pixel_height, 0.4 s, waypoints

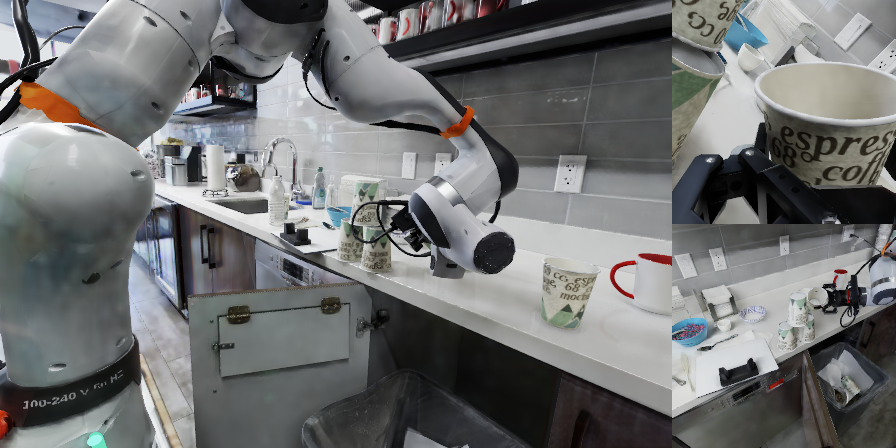R 228 162 817, -5 7 100, 77 -64 8, 75. Camera 297, 1 21 98, 100 -3 0

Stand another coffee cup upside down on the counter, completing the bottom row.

R424226132505509435499
